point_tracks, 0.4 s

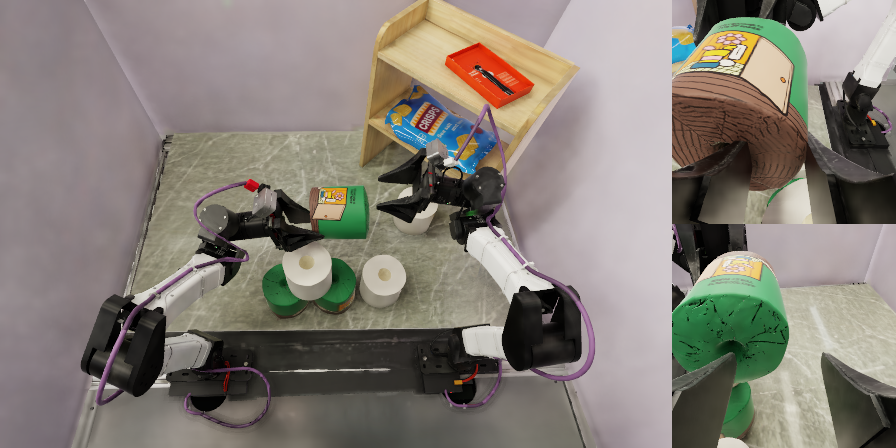R 101 -71 783, -99 -15 -4, 11 -87 48, 69. L -38 4 769, 99 -12 -10, 5 85 -53, 39. Camera 976, 2 -51 -86
0: (438.0, 199.6, 0.788)
1: (382.1, 208.6, 0.762)
2: (384.3, 174.2, 0.804)
10: (262.7, 232.7, 0.782)
11: (318.3, 238.2, 0.754)
12: (317.7, 214.3, 0.785)

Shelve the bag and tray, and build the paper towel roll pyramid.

10: (262.1, 232.3, 0.776)
11: (317.9, 233.8, 0.753)
12: (317.3, 216.6, 0.774)
